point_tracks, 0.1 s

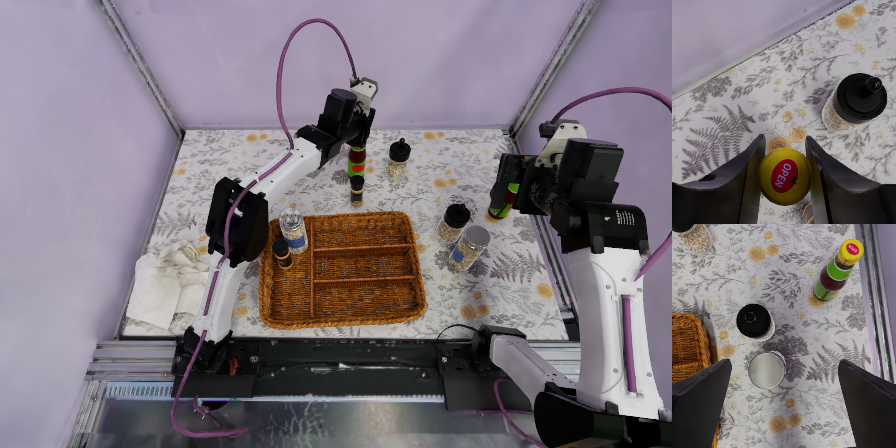R 360 -63 667, 10 -39 91, 99 8 -7, 85. L 71 -254 910, 49 -46 74, 85 45 -28, 30. Camera 855, -2 -50 -86
0: (546.7, 214.6, 0.557)
1: (490.8, 190.3, 0.670)
2: (545.7, 194.2, 0.663)
10: (341.3, 142.4, 0.821)
11: (370.5, 133.6, 0.903)
12: (354.4, 126.6, 0.917)

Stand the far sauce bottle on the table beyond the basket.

0: (546.7, 214.7, 0.557)
1: (490.7, 190.3, 0.670)
2: (545.7, 194.3, 0.663)
10: (333.4, 140.2, 0.830)
11: (360.0, 128.9, 0.913)
12: (348.1, 124.2, 0.923)
